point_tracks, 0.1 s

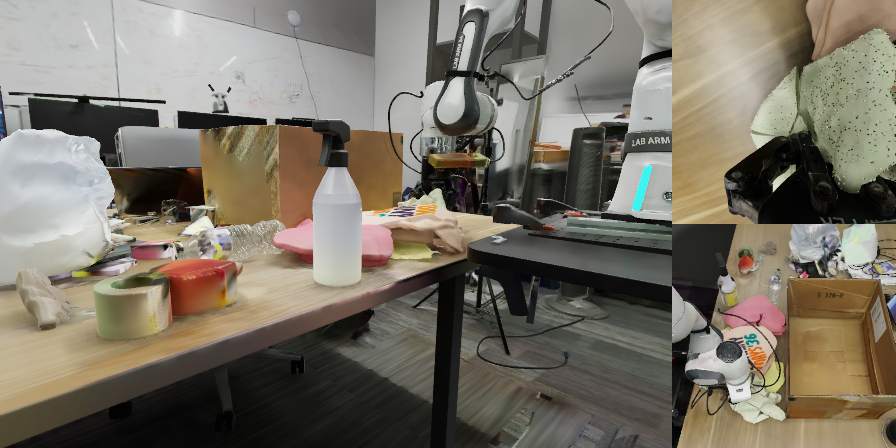R 258 -8 1027, -1 98 19, -97 4 -25, 13. Camera 199, 0 -98 -18
0: (436.4, 175.2, 1.005)
1: (439.7, 220.8, 1.031)
2: (428.2, 221.3, 1.023)

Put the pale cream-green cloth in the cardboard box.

0: (438.2, 150.4, 0.991)
1: (439.3, 197.4, 1.015)
2: (432.3, 197.6, 1.010)
